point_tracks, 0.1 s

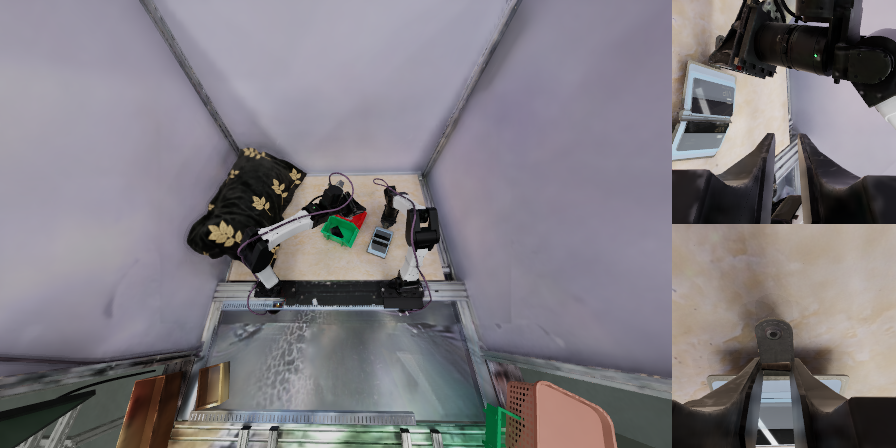R 282 6 1057, 12 36 93, 91 32 -24, 20. L 117 -67 850, 77 -23 60, 49 -38 -78, 16. Camera 972, -4 -49 -87
0: (389.2, 216.7, 0.946)
1: (382.8, 223.9, 1.062)
2: (389.7, 226.2, 1.052)
10: (341.9, 214.7, 0.778)
11: (364.2, 207.5, 0.836)
12: (359.4, 211.0, 0.864)

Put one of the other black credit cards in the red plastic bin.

0: (393.0, 211.0, 0.878)
1: (386.3, 216.0, 0.997)
2: (389.9, 217.4, 0.994)
10: (341.9, 214.7, 0.778)
11: (364.1, 207.5, 0.836)
12: (359.5, 211.0, 0.864)
